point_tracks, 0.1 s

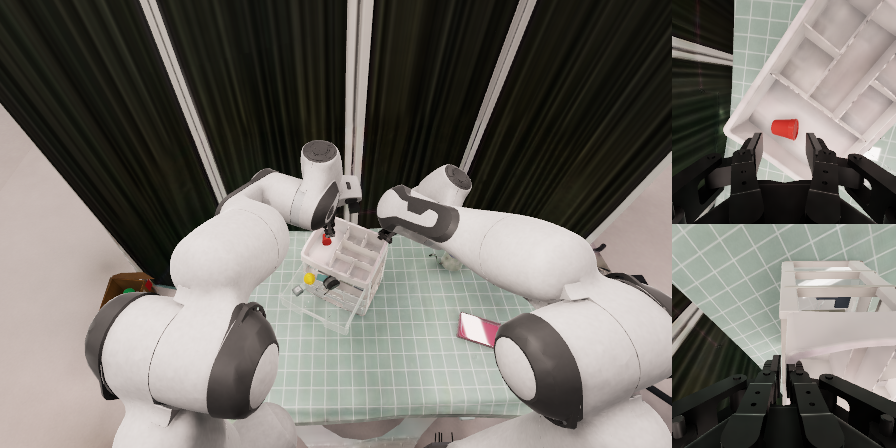R 135 29 1025, -38 40 84, -46 71 -54, 5. L -22 5 998, 3 46 89, 16 87 -46, 40. Camera 1073, 0 -62 -79
0: (405.4, 217.0, 0.925)
1: (384.6, 231.0, 1.032)
2: (381.2, 237.3, 1.019)
10: (325.7, 203.9, 0.892)
11: (329.7, 235.1, 0.985)
12: (326.5, 216.5, 1.012)

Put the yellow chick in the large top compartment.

0: (405.4, 218.2, 0.927)
1: (384.6, 233.0, 1.033)
2: (381.8, 237.9, 1.022)
10: (325.3, 222.7, 0.875)
11: (326.9, 250.0, 0.974)
12: (319.6, 230.9, 0.995)
